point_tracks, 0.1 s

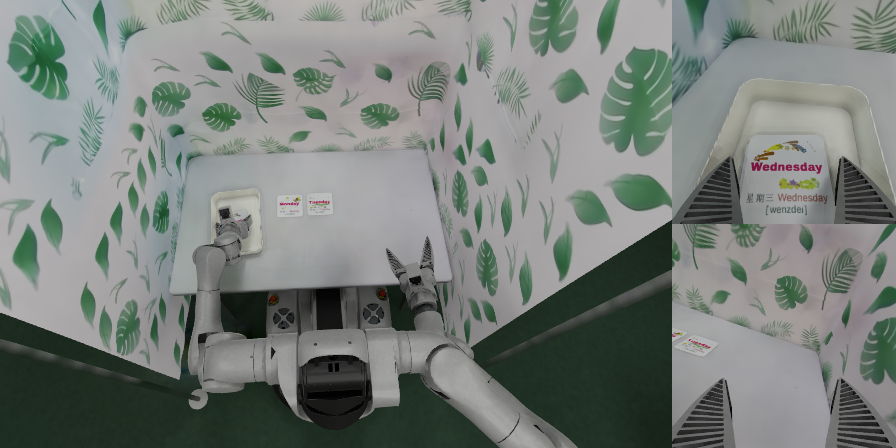R 226 69 1261, -6 -68 73, 94 -29 -19, 119. L -380 -10 1495, -19 -24 95, 96 -23 13, 112. Camera 1351, 1 -47 -88
0: (415.7, 275.4, 1.173)
1: (386.5, 252.0, 1.274)
2: (429.5, 239.8, 1.248)
10: (232.4, 229.6, 1.381)
11: (251.8, 217.3, 1.504)
12: (216.4, 225.6, 1.486)

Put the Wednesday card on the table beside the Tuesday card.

10: (232.2, 230.6, 1.386)
11: (251.5, 218.3, 1.510)
12: (216.1, 226.6, 1.491)
